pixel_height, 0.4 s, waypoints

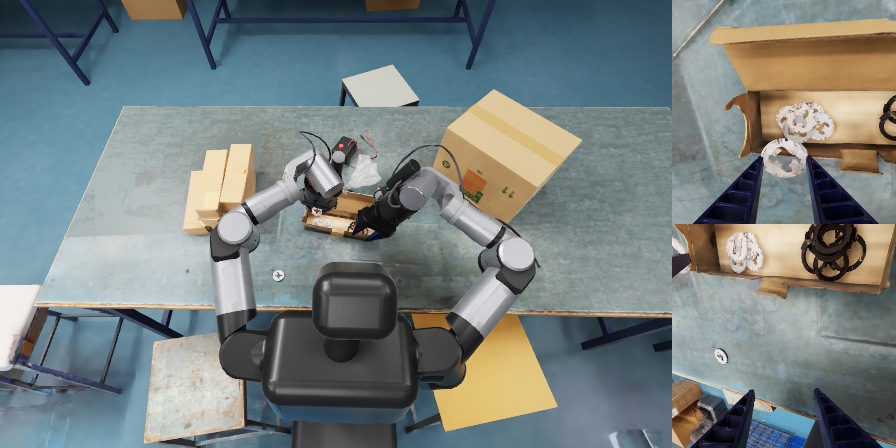R 60 962 496, -50 86 3, 85 50 -15, 47. L -79 996 616, -9 97 24, 97 14 -21, 36. Camera 1112, -1 87 49, 100 2 0

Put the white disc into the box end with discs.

R361242153495497520501 L321214072500500500494
